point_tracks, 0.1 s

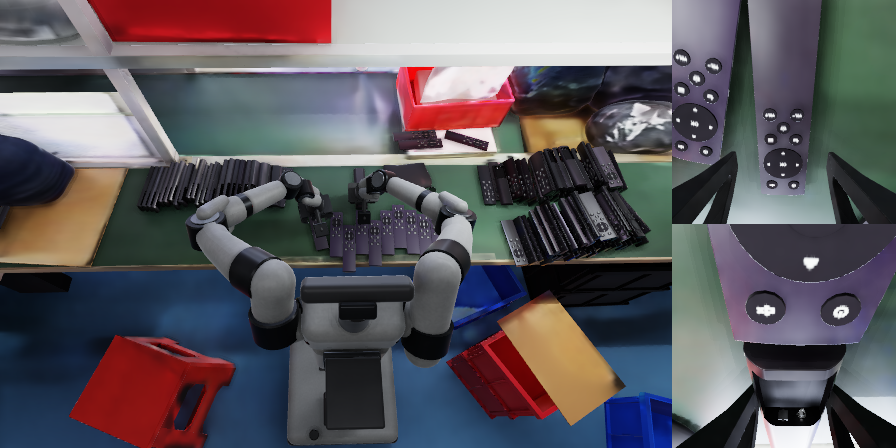R 90 -97 1376, -2 12 99, -100 2 -2, 41. L -66 -16 1282, 0 45 89, -97 21 -11, 58. Camera 1194, 1 -45 -89
0: (364.1, 190.2, 1.257)
1: (369.5, 197.0, 1.377)
2: (352.6, 197.3, 1.375)
10: (314.5, 201.0, 1.175)
11: (305.0, 221.6, 1.278)
12: (327.6, 216.6, 1.286)

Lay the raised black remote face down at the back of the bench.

0: (364.4, 189.9, 1.257)
1: (372.1, 196.9, 1.377)
2: (351.0, 197.4, 1.376)
10: (314.8, 203.0, 1.186)
11: (305.3, 223.2, 1.289)
12: (327.7, 218.3, 1.297)
